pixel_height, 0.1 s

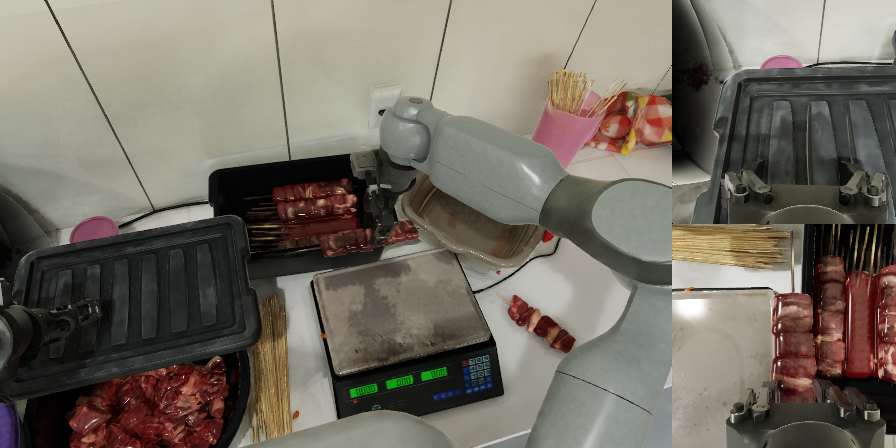R 74 795 537, -14 99 1, -22 -4 97, 43. L -446 732 340, -14 81 57, 97 0 23, 83. Camera 972, 0 81 58, 100 0 0

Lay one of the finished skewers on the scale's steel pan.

R395253172501499500486 L074309240500500500483
